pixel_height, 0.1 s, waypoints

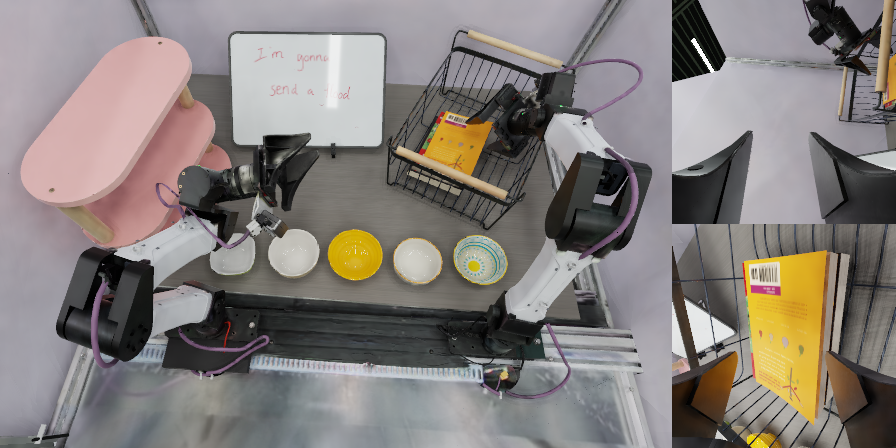R 362 739 640, -25 70 67, 71 60 -37, 86. L -47 554 435, 97 -23 8, 23 97 9, 50. Camera 887, 0 89 46, 100 0 0

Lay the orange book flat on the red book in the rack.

R492120204497501502501 L309151332500501501501
